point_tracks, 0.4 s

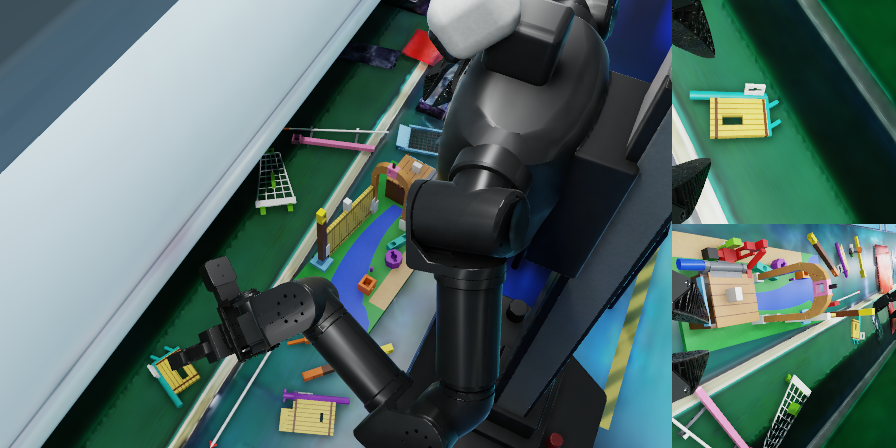R 216 -281 1491, -59 80 15, -70 -59 40, 22. L -263 243 1228, -57 34 75, 73 -22 65, 84. Camera 1265, 0 -56 -83
0: (464.2, 55.1, 1.473)
1: (438.6, 104.3, 1.483)
2: (424.5, 94.7, 1.500)
10: (222.8, 341.6, 1.138)
11: (218.1, 345.1, 1.262)
12: (169.7, 364.7, 1.195)

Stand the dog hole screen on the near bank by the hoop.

0: (464.3, 55.2, 1.473)
1: (438.6, 104.3, 1.483)
2: (424.5, 94.7, 1.499)
10: (203.1, 360.8, 1.137)
11: (209.3, 356.0, 1.266)
12: (160.6, 383.6, 1.210)
